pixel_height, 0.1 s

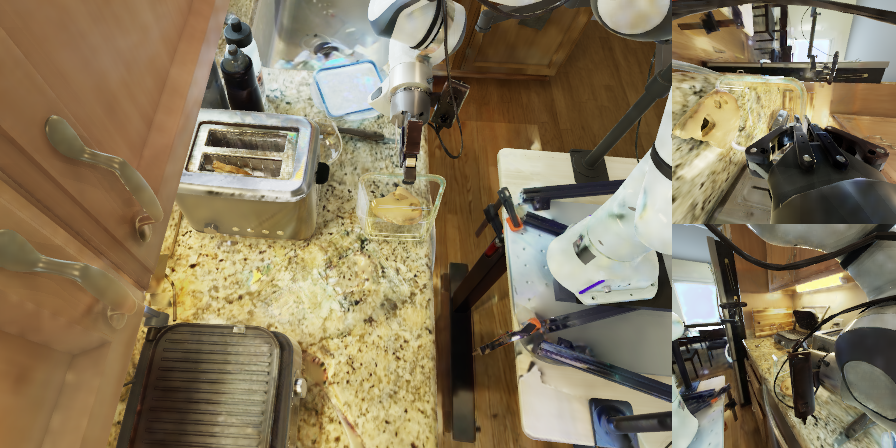R 138 665 442, -6 17 -98, -1 -98 -17, 10. Camera 828, 0 89 46, 100 0 0

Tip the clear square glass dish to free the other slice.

R410176165499500500490
